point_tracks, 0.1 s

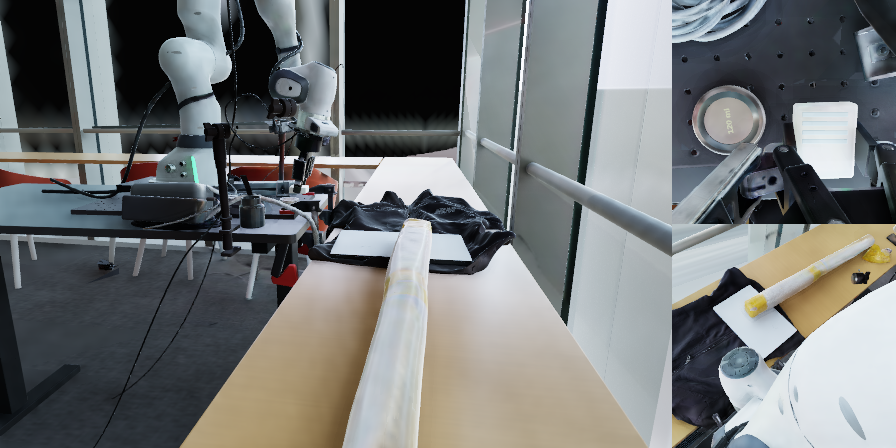R -107 -104 1352, -23 93 28, 17 -25 95, 42. Camera 325, 0 -97 -24
0: (307.9, 147.7, 1.318)
1: (296.3, 190.1, 1.322)
2: (301.6, 186.3, 1.382)

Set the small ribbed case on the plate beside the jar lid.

0: (306.3, 149.8, 1.327)
1: (296.0, 191.3, 1.341)
2: (299.7, 189.0, 1.380)
